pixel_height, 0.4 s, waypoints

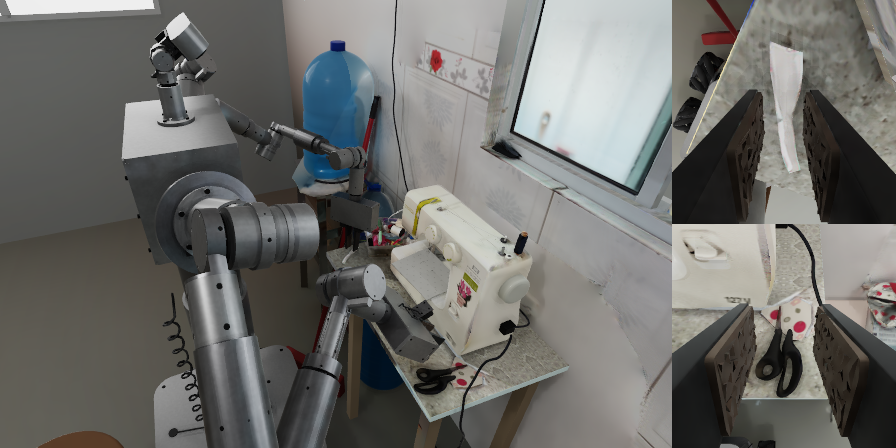R 192 644 547, 68 68 28, 38 0 -93, 28. L 51 792 1039, -4 99 -14, 82 -5 -57, 19. Camera 821, 0 56 83, 100 0 0

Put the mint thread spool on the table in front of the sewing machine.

R432335177500500500499 L353239052500497499499
